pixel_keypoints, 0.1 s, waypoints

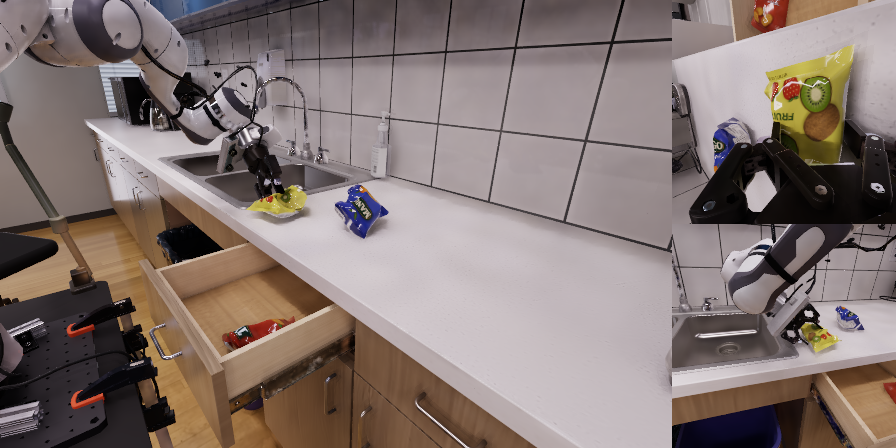R -158 -65 953, 44 83 -34, -40 52 76, 67. Camera 339, 1 -92 -38

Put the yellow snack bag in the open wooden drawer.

R425413497446453502439477496
